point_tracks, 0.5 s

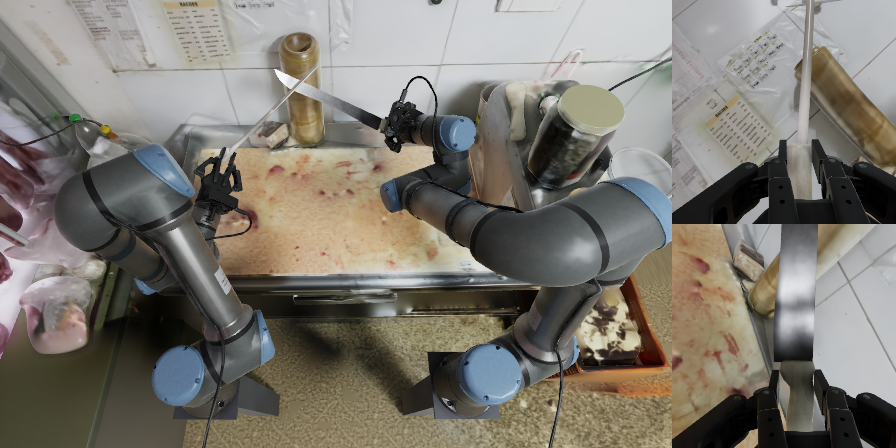R 148 -284 1099, -40 -28 87, 32 -94 -15, 34. L -298 -192 1047, 23 -93 29, 76 36 55, 25. Camera 1092, -2 -48 -88
0: (411.2, 128.5, 0.994)
1: (384.1, 135.0, 1.103)
2: (390.5, 116.7, 1.095)
10: (213.8, 193.9, 1.012)
11: (235.2, 158.1, 1.059)
12: (220.3, 150.7, 1.035)

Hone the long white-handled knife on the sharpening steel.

0: (411.9, 126.0, 1.008)
1: (387.3, 133.2, 1.117)
2: (389.3, 126.5, 1.117)
10: (206.8, 194.4, 1.011)
11: (231.3, 163.1, 1.070)
12: (225.9, 158.3, 1.059)
